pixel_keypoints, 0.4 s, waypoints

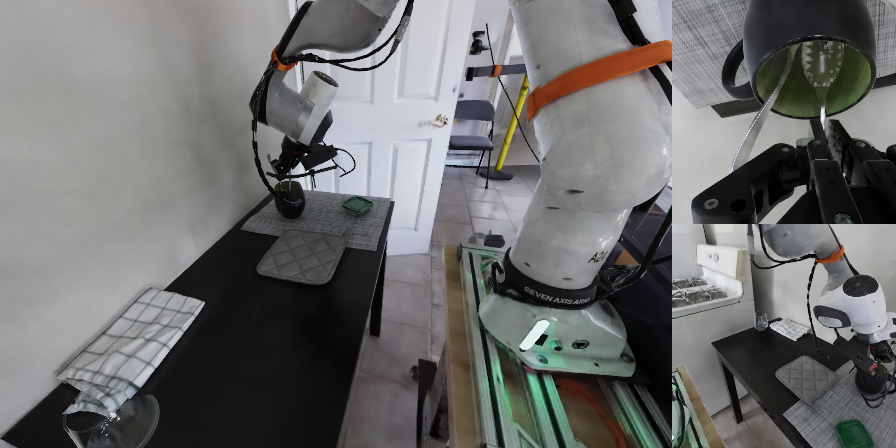R -179 -155 877, -45 55 70, -56 44 -70, 6. Camera 479, -4 -84 -54

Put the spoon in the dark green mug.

R462399519451436515447439523
